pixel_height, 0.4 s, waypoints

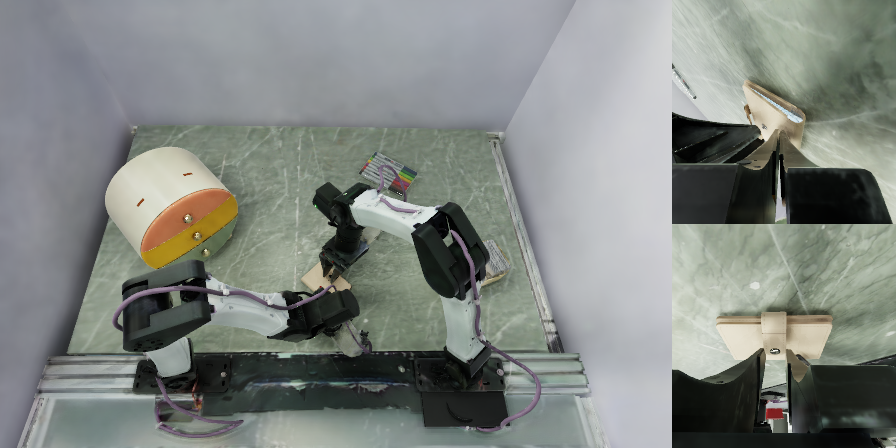R 25 913 412, -8 99 -13, 74 -3 -67, 19. L 19 922 358, 39 78 49, -52 63 -58, 0. Camera 948, 3 85 52, 100 -4 0

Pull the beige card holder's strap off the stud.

R331272047499497503488 L327301017495502503500
